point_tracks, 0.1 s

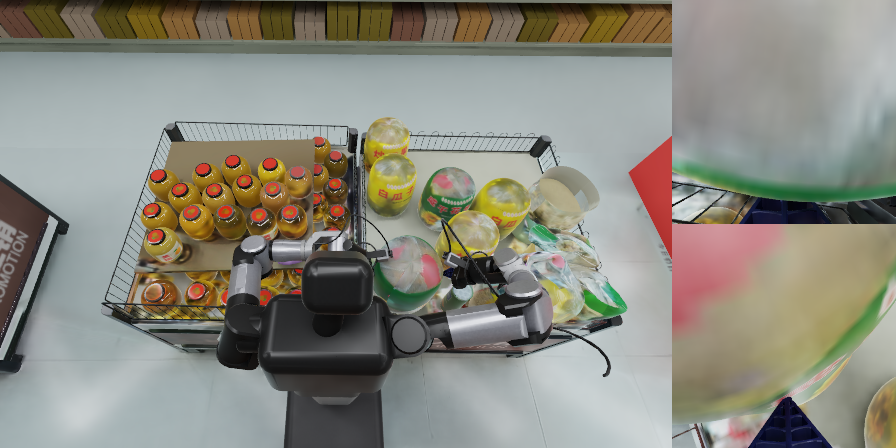R 403 188 1304, -54 16 82, 41 -81 43, 0. L 146 186 1314, 54 35 76, 13 86 -49, 0. Camera 1480, 0 -49 -87
0: (469.7, 272.3, 1.205)
1: (441.6, 276.1, 1.299)
2: (443.1, 271.5, 1.308)
10: (358.9, 264.4, 1.223)
11: (374.9, 275.1, 1.309)
12: (373.9, 270.3, 1.319)

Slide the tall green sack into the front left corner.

0: (467.3, 274.2, 1.202)
1: (438.8, 278.3, 1.294)
2: (440.1, 273.7, 1.303)
10: (360.4, 262.2, 1.220)
11: (377.1, 272.9, 1.305)
12: (376.1, 268.0, 1.315)
